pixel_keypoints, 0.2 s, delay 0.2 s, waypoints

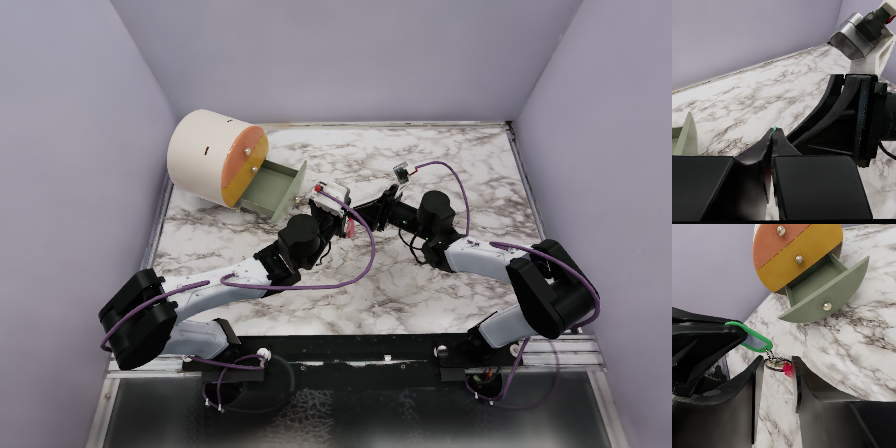R 48 -35 886, -86 -42 27, 42 -31 85, 30. L 22 -52 838, 49 -75 44, 87 42 -25, 2. Camera 954, 0 -50 -87

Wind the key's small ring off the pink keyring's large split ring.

R564510495515486503522472485 L484527501512468504506464501
